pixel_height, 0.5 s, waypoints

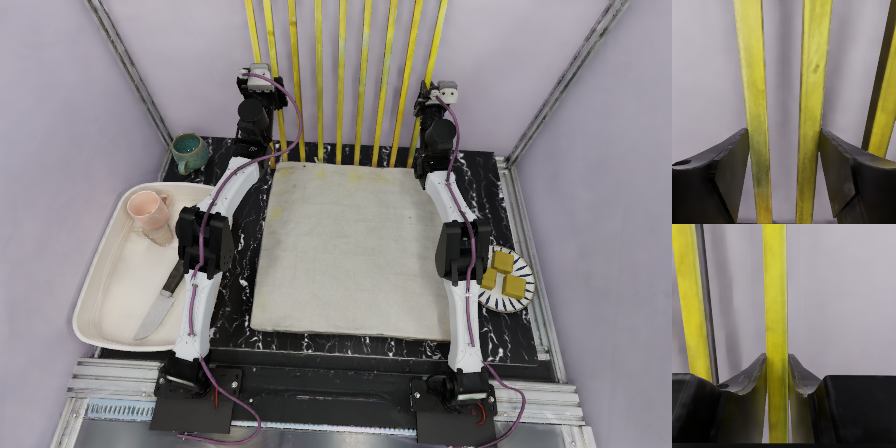R 258 667 806, 1 -42 91, 100 -1 -1, 15. L -166 662 810, 1 -26 97, 100 -2 -1, 58. Camera 985, 2 87 49, 100 -2 0

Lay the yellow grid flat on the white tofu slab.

R430075354499499499485 L263074352503498500460
